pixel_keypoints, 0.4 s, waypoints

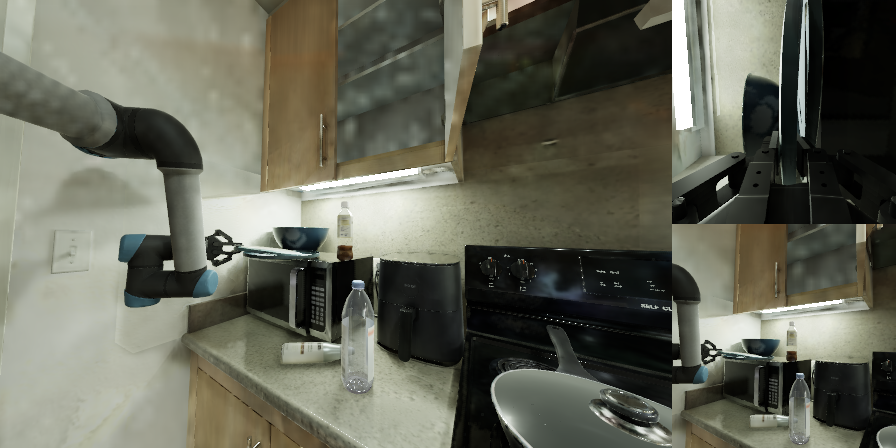R -360 87 774, 69 8 72, -4 100 -7, 11. Camera 370, 1 -100 6

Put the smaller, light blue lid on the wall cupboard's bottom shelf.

R356494466396495469395504470
